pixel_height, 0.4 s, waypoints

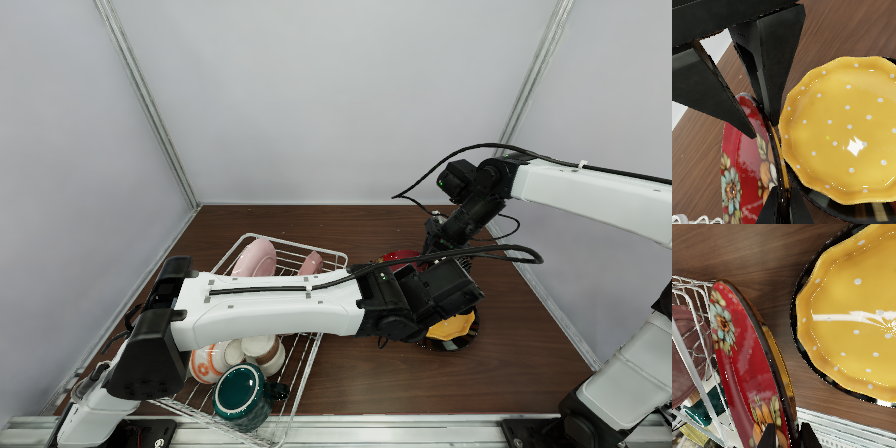R 195 412 365, -48 87 -8, 86 45 -23, 13. L 163 417 310, 36 58 73, 55 50 -67, 5. Camera 582, 0 63 77, 100 0 0

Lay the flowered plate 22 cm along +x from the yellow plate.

R425264170501500499487 L416285166500499500495
